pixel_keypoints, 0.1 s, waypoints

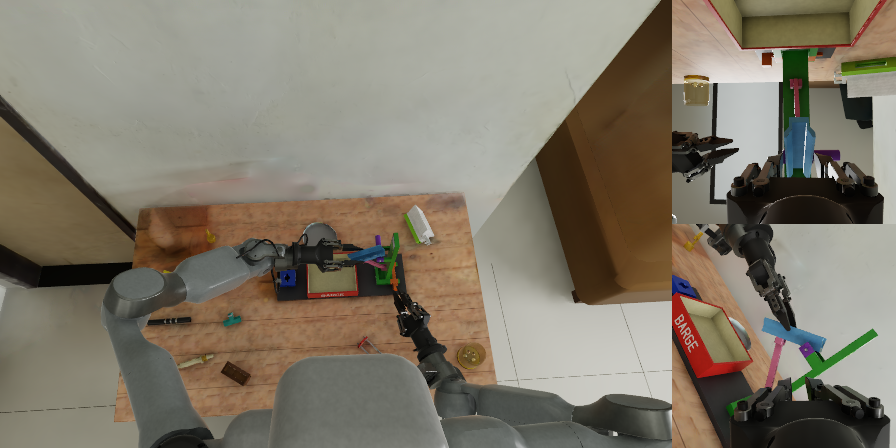R 163 181 1146, -37 -73 57, 49 -68 -55, 19. L 67 88 1185, 99 3 17, -5 -90 44, 37. Camera 1272, 0 -44 -90

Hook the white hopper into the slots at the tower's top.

R588650504562600505569586504 L481546500523535498525560501
